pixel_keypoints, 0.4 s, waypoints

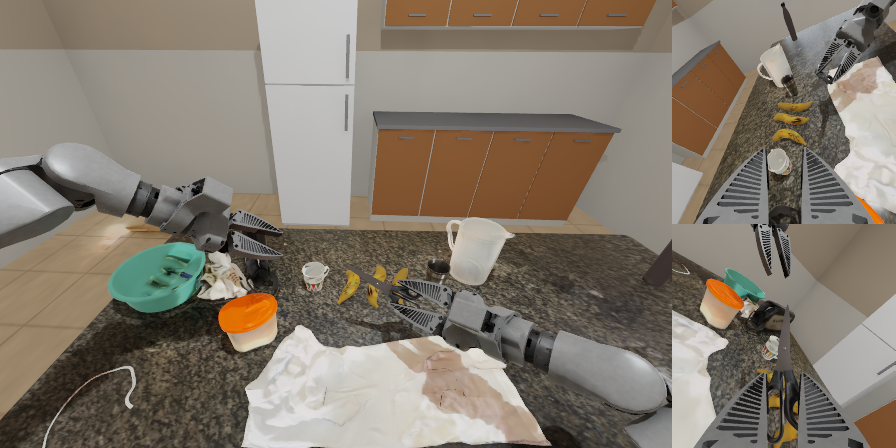R 141 155 592, -66 -13 74, 42 -88 22, 42. L -134 43 597, 70 33 64, 11 83 -55, 46. Base. Camera 612, 0 -84 -54

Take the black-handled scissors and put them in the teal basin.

R572578558527587554527573541 L432521477476565496478527479 B500500500
